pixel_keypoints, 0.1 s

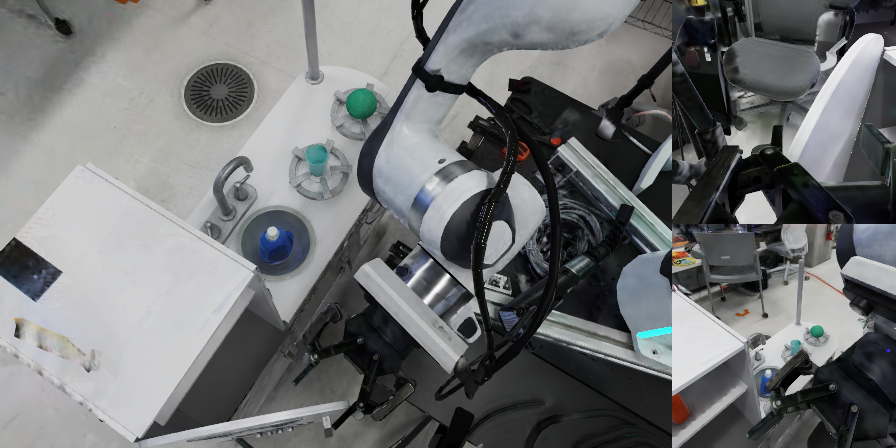R -20 212 657, -69 72 8, -69 -68 23, 63. Camera 1081, 0 -35 -94

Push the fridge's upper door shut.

R532601533488739535445670534
